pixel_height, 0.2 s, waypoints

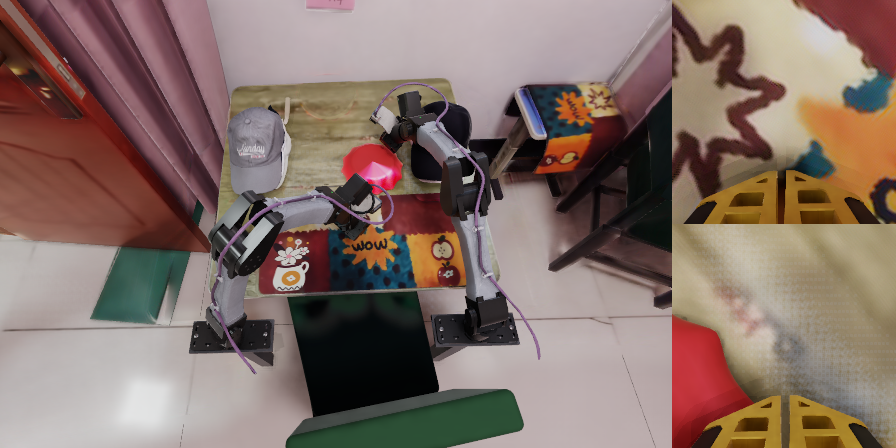R 142 923 794, -37 78 51, 61 -20 76, 0. L 44 936 474, 32 92 21, 66 -6 -75, 0. Camera 951, -2 89 46, 100 2 0

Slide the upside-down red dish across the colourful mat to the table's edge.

R387138024497502499500 L356217025511492496500
